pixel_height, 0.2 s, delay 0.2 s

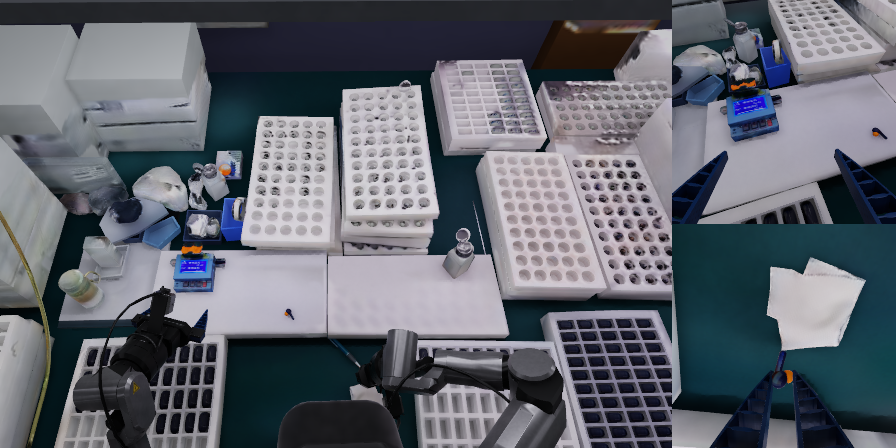R 119 1268 274, -10 99 12, -96 -6 -29, 18. L -345 1084 380, 19 57 80, 97 0 -23, 101. Camera 1302, 1 87 50, 100 -2 0

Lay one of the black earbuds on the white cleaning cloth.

R375387031502467500494
